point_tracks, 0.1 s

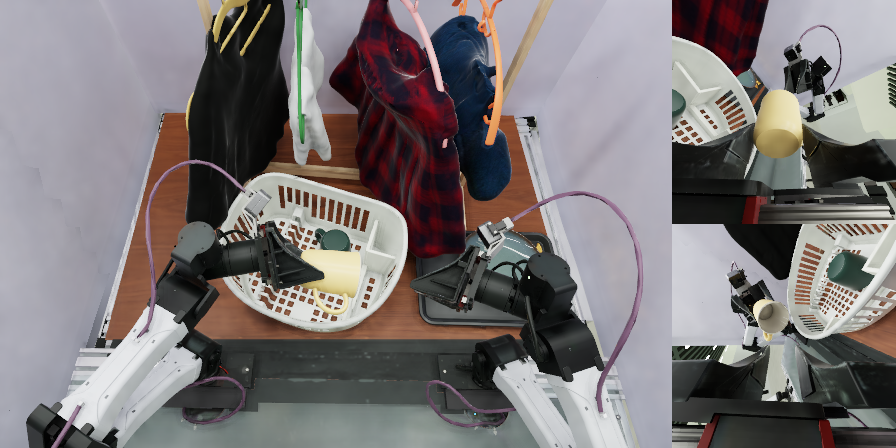R 150 103 714, -86 -32 40, 29 32 90, 42. L -41 72 721, 98 -17 11, 13 10 -99, 71. Camera 965, 1 -48 -88
0: (491.8, 311.3, 0.666)
1: (420.3, 279.8, 0.686)
2: (424.0, 286.6, 0.742)
10: (244.5, 277.6, 0.707)
11: (315.1, 270.7, 0.676)
12: (311.1, 260.2, 0.766)

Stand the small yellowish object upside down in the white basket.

0: (504.1, 325.5, 0.663)
1: (430.0, 299.0, 0.711)
2: (442.1, 302.8, 0.760)
10: (244.3, 266.8, 0.701)
11: (315.7, 272.3, 0.698)
12: (312.4, 262.2, 0.747)
